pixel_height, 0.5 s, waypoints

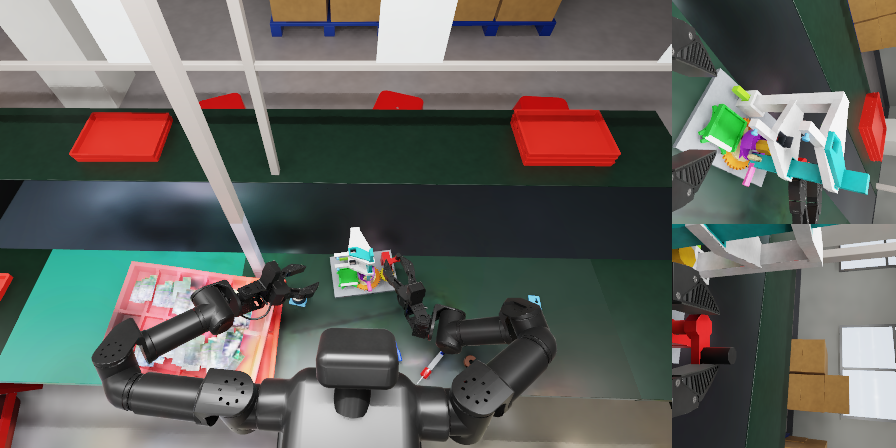R 179 1186 589, -27 19 94, 96 1 28, 48. L -111 1146 514, 67 53 53, 62 1 -79, 69. Camera 1319, -2 85 53, 100 2 0

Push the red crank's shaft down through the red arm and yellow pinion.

R393265106500500500457 L310277173500500500501
